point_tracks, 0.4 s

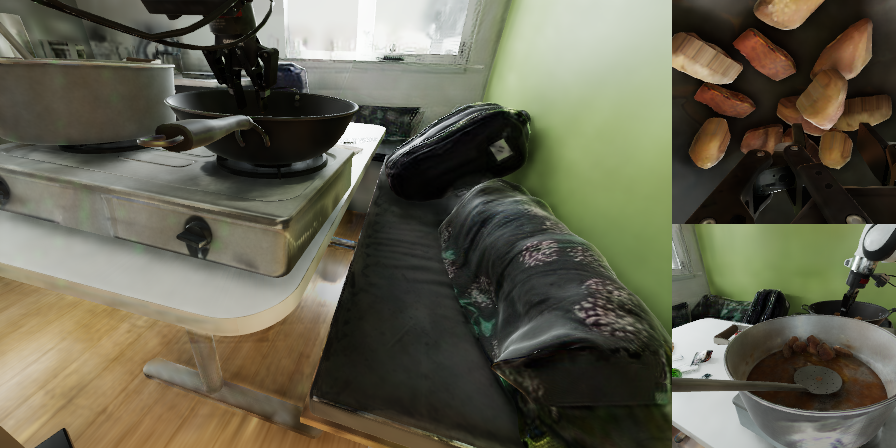R -159 -228 515, 3 73 68, -93 -23 29, 46. Camera 287, 5 -87 -50
0: (233.5, 26.6, 0.433)
1: (266.8, 105.9, 0.505)
2: (237.9, 102.4, 0.525)

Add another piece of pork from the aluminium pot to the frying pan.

0: (180.0, -48.1, 0.398)
1: (218.7, 50.4, 0.456)
2: (193.8, 47.2, 0.492)
